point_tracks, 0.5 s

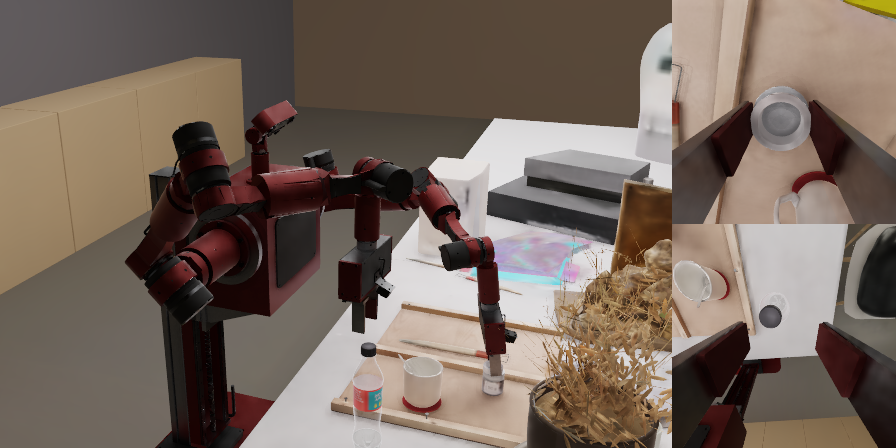R 55 181 1417, -1 94 33, -41 30 -86, 55. L 364 323 1710, 14 93 33, -8 34 -94, 43. Base. Head 1 47. Camera 962, 0 -94 -34
0: (366.3, 260.7, 1.377)
1: (372.2, 311.2, 1.449)
2: (357.4, 327.4, 1.385)
10: (490.9, 318.0, 1.670)
11: (496.2, 371.9, 1.680)
12: (493.0, 357.7, 1.739)
base: (0.000, 0.000, 0.000)
head: (0.016, 0.819)

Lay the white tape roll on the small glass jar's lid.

0: (366.3, 260.7, 1.377)
1: (372.1, 311.3, 1.449)
2: (357.3, 327.4, 1.385)
10: (490.9, 318.3, 1.671)
11: (496.9, 375.4, 1.668)
12: (492.3, 355.1, 1.752)
head: (0.015, 0.817)
